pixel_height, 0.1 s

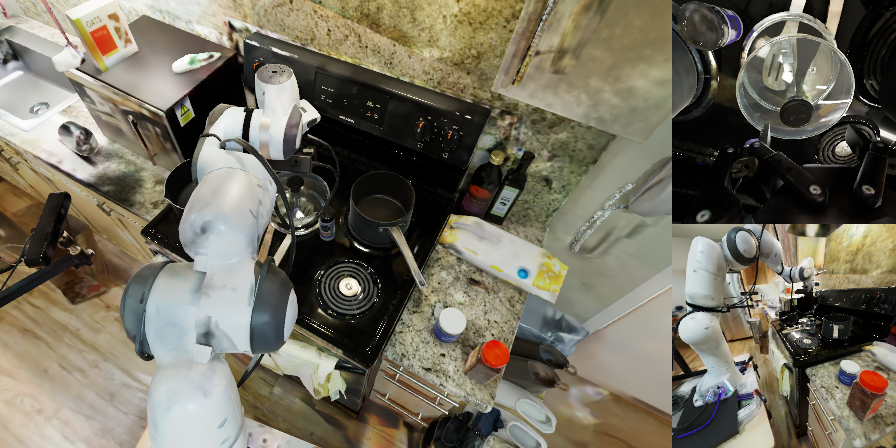R -127 779 710, -2 99 17, -100 -3 9, 84. Camera 990, 0 82 57, 100 1 0

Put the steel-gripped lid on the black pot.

R292174192500500500499
